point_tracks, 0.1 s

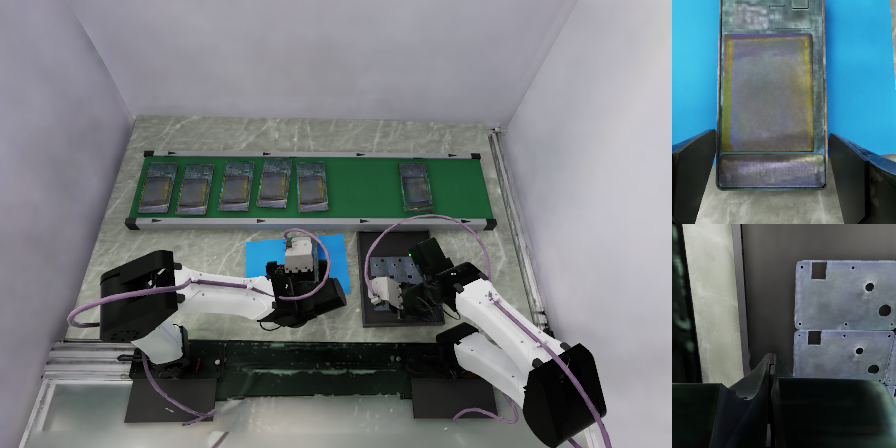R 160 212 961, -49 44 75, -3 -87 49, 0. L -82 137 969, -2 -37 93, 100 -5 0, 80. Camera 962, 3 -49 -87
0: (438.2, 298.2, 0.871)
1: (404.1, 317.7, 0.956)
2: (403.1, 309.4, 0.966)
10: (298.4, 310.1, 0.857)
11: (322.7, 280.5, 0.969)
12: (280.7, 282.6, 0.969)

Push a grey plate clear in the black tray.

10: (294.7, 312.5, 0.870)
11: (312.6, 281.8, 0.982)
12: (278.6, 283.2, 0.977)
